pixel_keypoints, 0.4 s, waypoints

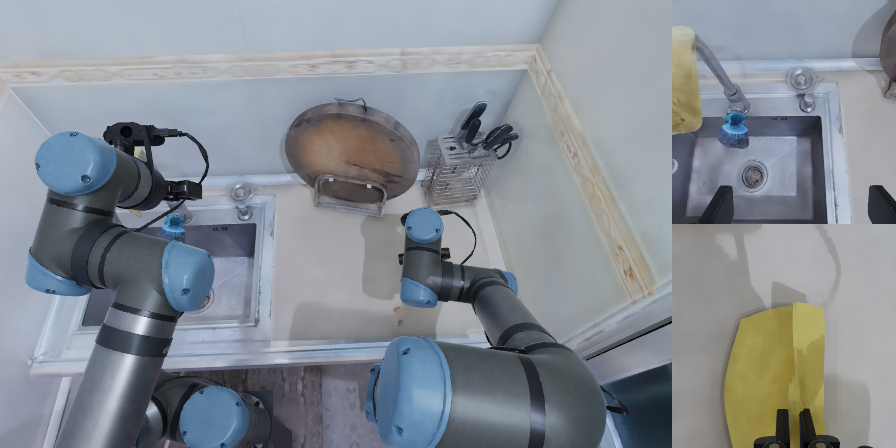R 240 107 1089, 21 33 92, 97 -15 -17, 9. L -320 -54 773, -3 4 100, 100 -3 3, 88. Camera 1059, -1 -52 -85

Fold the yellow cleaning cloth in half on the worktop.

R579545511578563508585561509
